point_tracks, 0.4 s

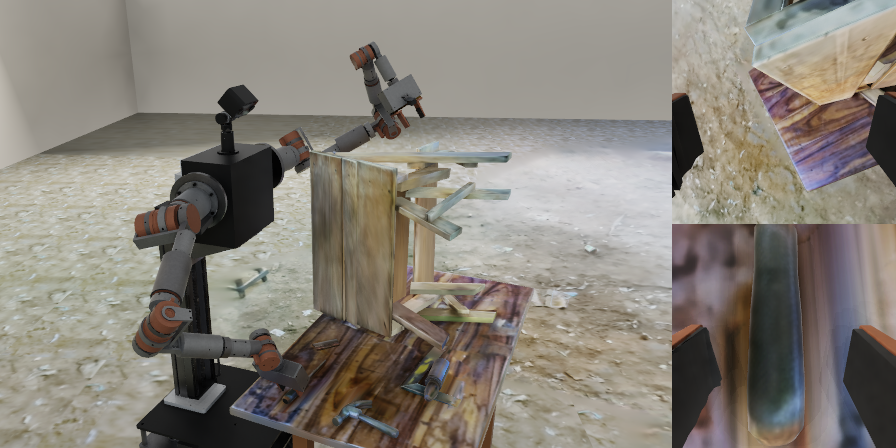R -131 485 1746, 24 66 71, 88 17 -45, 54. L 281 -379 2139, 51 85 14, -75 52 -41, 72. Camera 1093, 0 -94 -34
0: (279.2, 368.5, 1.661)
1: (281.2, 384.7, 1.763)
2: (302.4, 392.0, 1.730)
10: (397.3, 89.9, 2.122)
11: (404.9, 124.9, 2.120)
12: (422.5, 113.5, 2.158)

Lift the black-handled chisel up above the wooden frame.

0: (279.4, 373.5, 1.668)
1: (282.5, 389.9, 1.768)
2: (301.3, 396.4, 1.738)
10: (397.4, 89.9, 2.122)
11: (404.9, 124.8, 2.120)
12: (422.6, 113.5, 2.158)
